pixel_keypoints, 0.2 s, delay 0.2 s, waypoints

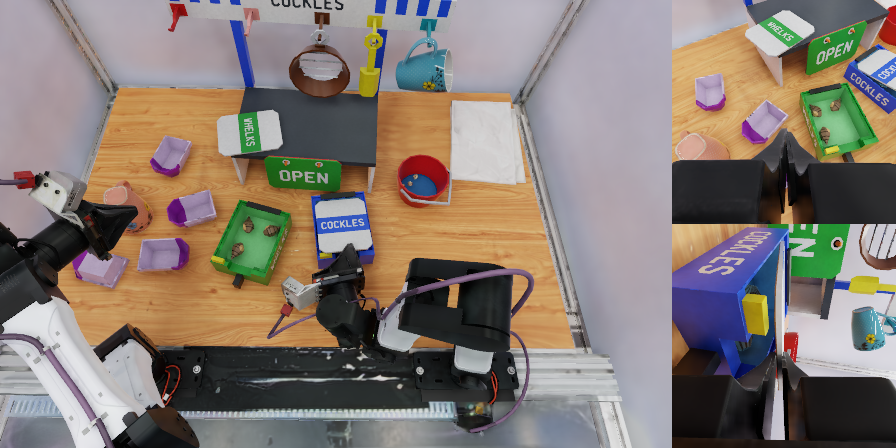R 23 55 849, -23 -76 60, -1 -62 -78, 5. L -342 -22 674, 50 -64 58, 86 47 -22, 0. Camera 855, 2 -46 -89

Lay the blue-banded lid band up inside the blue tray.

R524608501509536498509529503 L230557500299485499290476499
